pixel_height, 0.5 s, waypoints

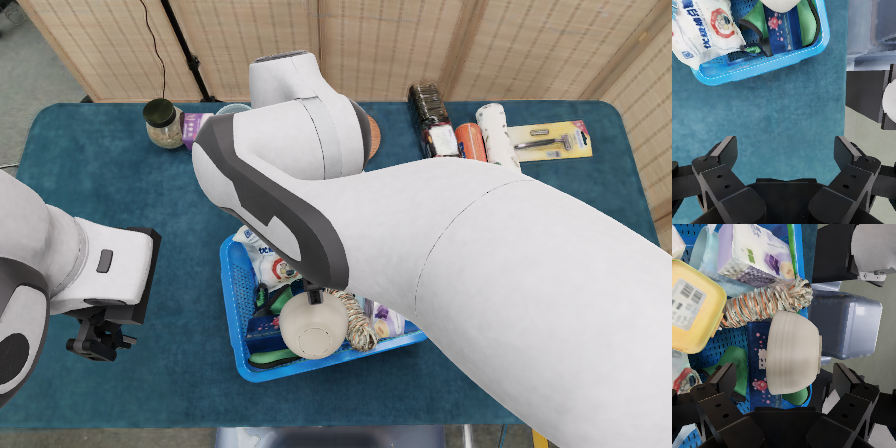R -36 641 170, 9 82 -57, 10 -58 -81, 85. L -260 542 112, 1 100 -1, -4 -1 -100, 85. Camera 842, 0 93 38, 100 0 0

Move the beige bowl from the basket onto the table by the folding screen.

R314320151498504502501
